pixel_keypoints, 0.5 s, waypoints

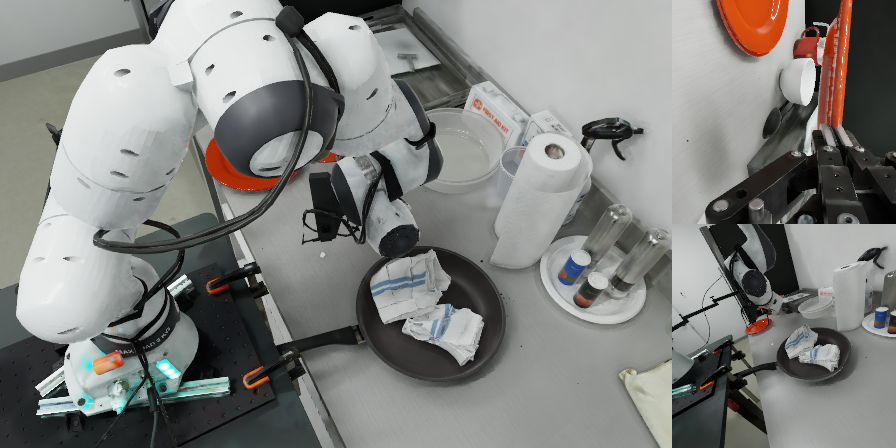R 13 -135 1125, -26 -48 84, -11 -85 -52, 1. Camera 1064, 0 -59 -81

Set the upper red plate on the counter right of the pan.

R518483435515449445515439448
